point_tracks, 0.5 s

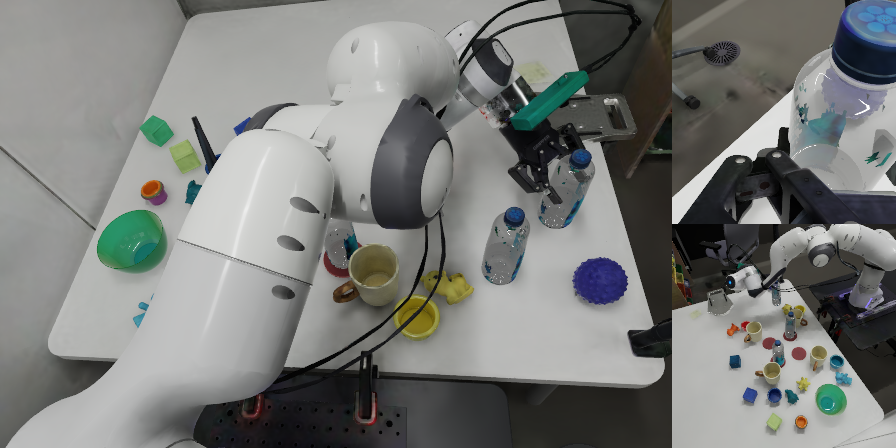R 419 -62 817, 62 78 8, -77 62 -15, 64. Camera 856, -17 -54 -83
0: (530.9, 135.7, 0.808)
1: (585.9, 175.0, 0.823)
2: (553.4, 203.5, 0.811)

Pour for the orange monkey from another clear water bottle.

0: (501.4, 96.8, 0.783)
1: (552.5, 143.6, 0.793)
2: (529.8, 159.3, 0.807)
